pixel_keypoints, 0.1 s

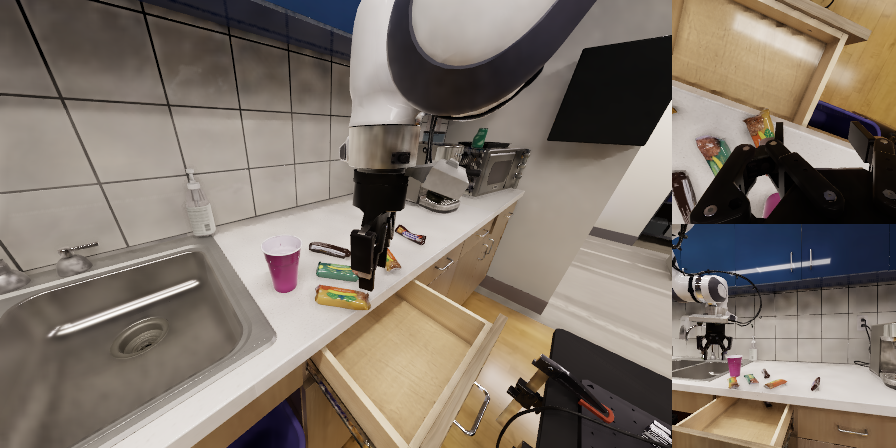R 61 80 345, 1 93 36, -45 32 -83, 66. Camera 553, 3 -91 -42

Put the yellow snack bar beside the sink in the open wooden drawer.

R526485638527557622517595649
